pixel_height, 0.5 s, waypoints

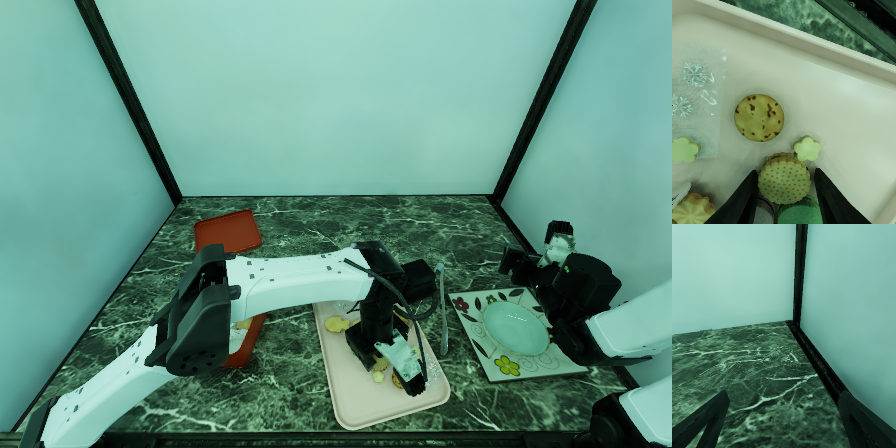R 436 457 438, 24 15 96, 97 2 -25, 94. L 78 563 247, 8 99 -14, -84 -1 -54, 51. Camera 580, 0 65 76, 100 1 0

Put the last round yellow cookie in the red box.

R530251123500500500500 L377358018501499501477
